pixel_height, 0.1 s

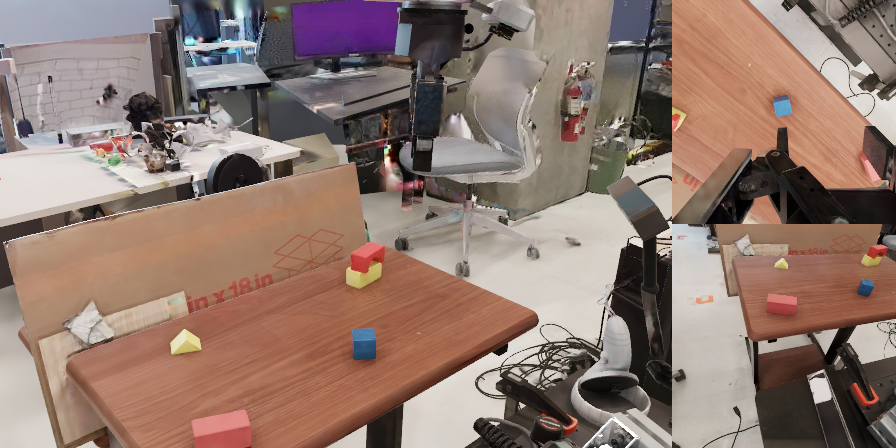R 99 202 717, -3 100 -5, -9 -5 -99, 59. Camera 484, 0 37 93, 100 0 0

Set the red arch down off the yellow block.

R407167259503480499501
